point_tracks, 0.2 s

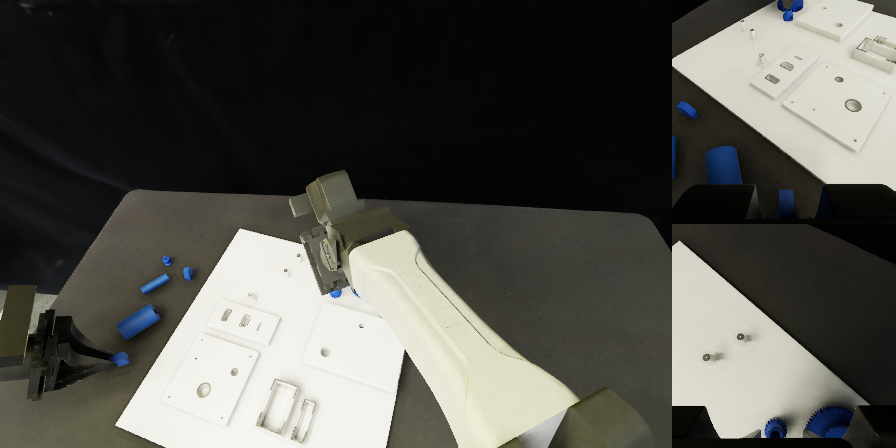R 4 101 590, -18 17 97, 92 -33 23, 36. L -356 215 527, 77 12 63, 36 74 -58, 9. Camera 569, -3 -63 -78
0: (354.5, 281.4, 0.474)
1: (323.6, 287.7, 0.584)
2: (353.2, 276.0, 0.597)
10: (0.7, 374.1, 0.452)
11: (107.6, 371.0, 0.519)
12: (108.2, 352.7, 0.536)

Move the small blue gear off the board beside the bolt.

0: (352.3, 286.6, 0.482)
1: (322.5, 293.5, 0.591)
2: (351.5, 282.0, 0.604)
10: (4.4, 378.4, 0.459)
11: (109.1, 373.1, 0.528)
12: (109.6, 360.8, 0.540)
